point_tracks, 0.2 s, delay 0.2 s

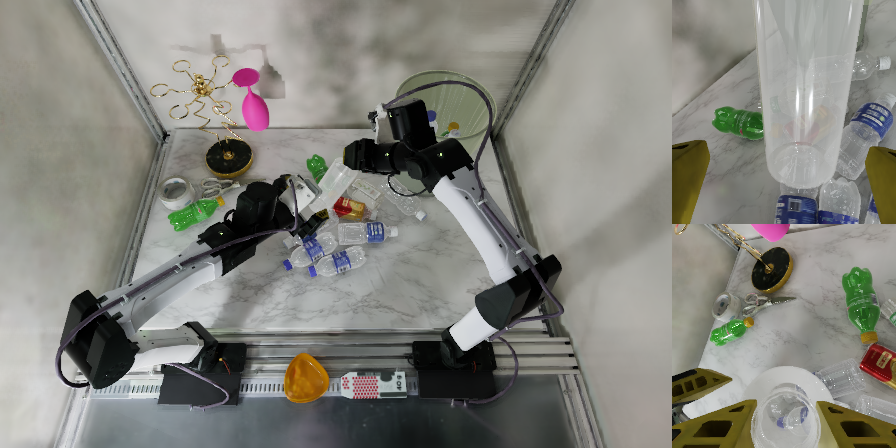R 37 -144 808, -62 -12 77, 78 0 63, 28. L -58 -61 849, 59 -42 69, 66 74 -12, 84. Camera 965, 1 -50 -87
0: (393.5, 157.4, 0.715)
1: (344.7, 157.4, 0.793)
2: (360.9, 159.8, 0.823)
10: (274.2, 218.8, 0.765)
11: (325.5, 214.2, 0.843)
12: (296.2, 181.4, 0.855)

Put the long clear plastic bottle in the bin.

0: (410.2, 142.6, 0.676)
1: (365.9, 138.0, 0.768)
2: (381.9, 139.2, 0.787)
10: (257.2, 224.0, 0.766)
11: (305.8, 226.4, 0.857)
12: (278.9, 192.3, 0.869)
